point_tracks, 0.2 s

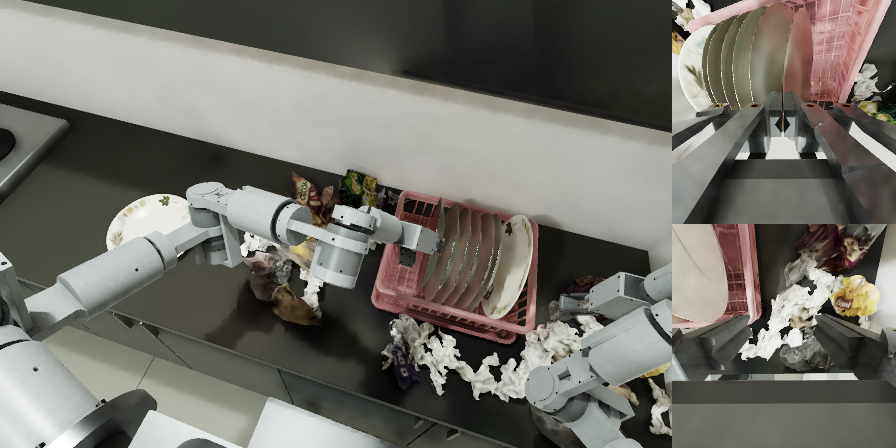R 484 189 798, 5 43 90, 95 26 -18, 67. L 199 43 855, 51 15 85, -82 -23 53, 2. Camera 981, 0 -56 -83
0: (620.1, 305.7, 0.690)
1: (561.3, 314.3, 0.806)
2: (608.4, 328.0, 0.791)
10: (411.3, 237.5, 0.753)
11: (426.7, 243.4, 0.860)
12: (436.5, 246.1, 0.849)

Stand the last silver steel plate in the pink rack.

0: (621.0, 304.7, 0.688)
1: (561.6, 313.1, 0.805)
2: (609.7, 327.1, 0.789)
10: (411.4, 237.7, 0.752)
11: (427.2, 243.7, 0.859)
12: (436.2, 246.2, 0.849)
